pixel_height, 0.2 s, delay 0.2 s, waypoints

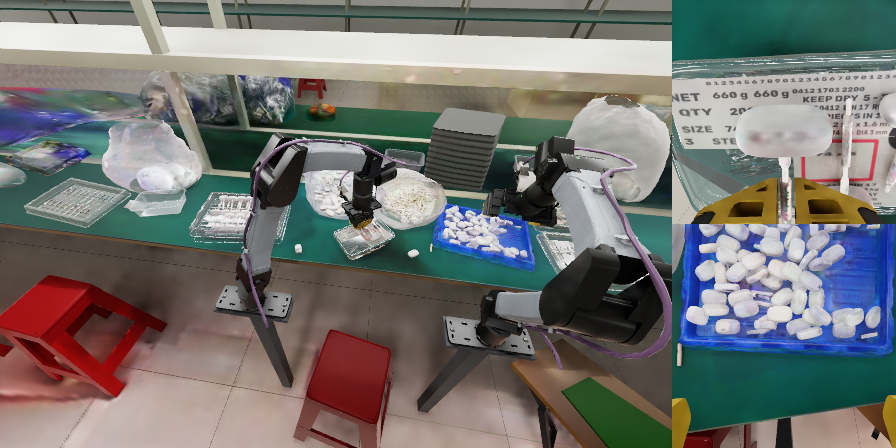R 457 485 517, 14 88 46, 96 0 -30, 92. L 73 601 599, 0 100 -1, 89 1 45, 3. Camera 692, 0 70 71, 100 0 0

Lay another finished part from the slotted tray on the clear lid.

R511216207500500500501 L361230078499497500497
